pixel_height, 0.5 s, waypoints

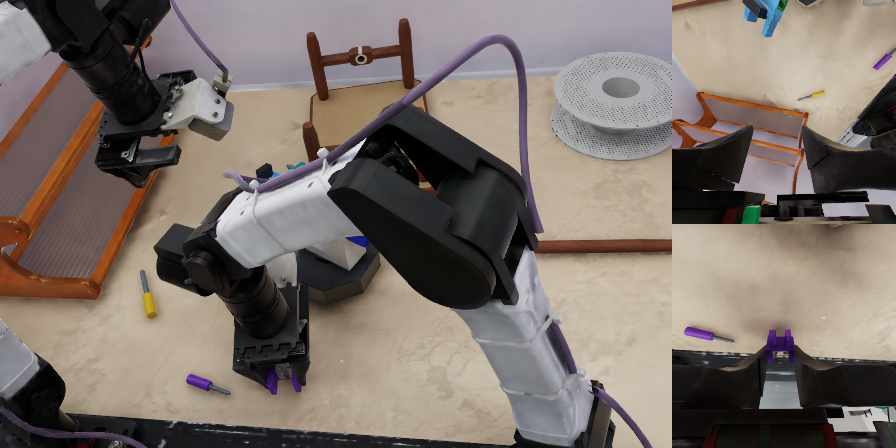R -170 667 380, 3 99 15, 100 -3 0, 37. L -318 477 602, 10 97 21, -11 22 -97, 77. Camera 701, -12 73 68, 99 16 0

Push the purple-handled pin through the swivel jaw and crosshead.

R278366047501500503487 L150154224500500500501
